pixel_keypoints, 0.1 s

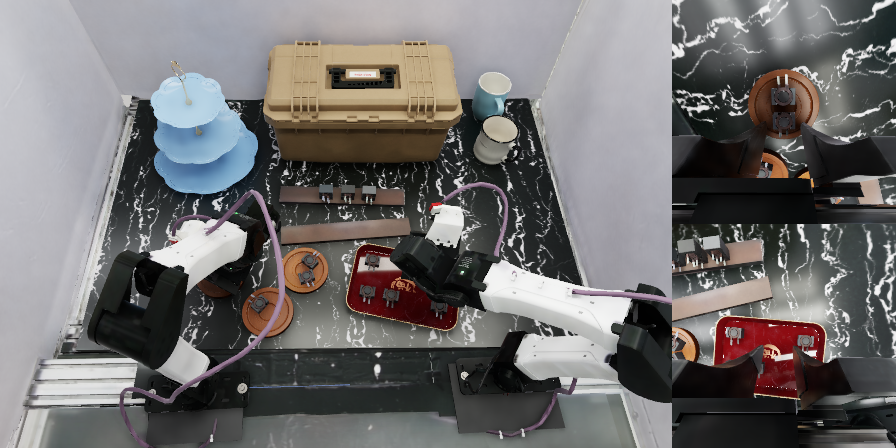R 184 79 939, 7 -31 95, 99 12 -3, 47. L -233 108 988, -55 24 80, 32 -82 47, 54. Camera 946, 0 -49 -87

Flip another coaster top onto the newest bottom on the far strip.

R607620489583575492618584488 L415560500402550501385598498
